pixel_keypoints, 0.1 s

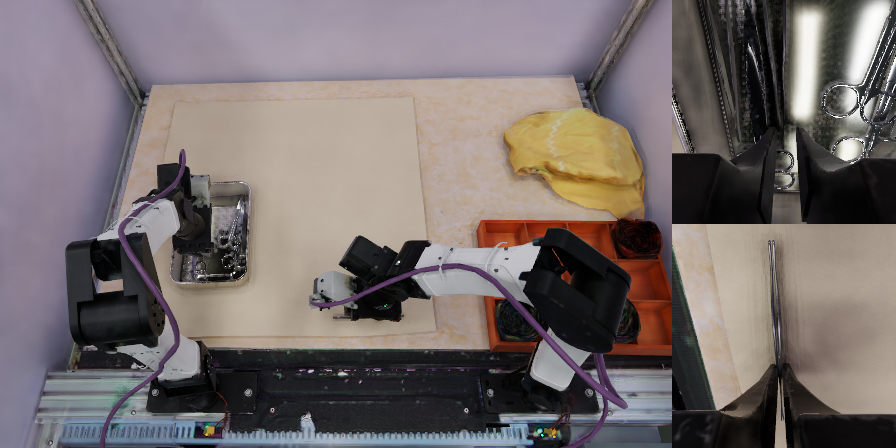R 80 178 970, -30 46 83, 0 -88 48, 3. L -282 55 1051, 2 17 99, 100 -5 -1, 13. Camera 960, -3 -48 -88

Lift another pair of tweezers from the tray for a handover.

R565603500541651494540618505 L351528501373539501364539501
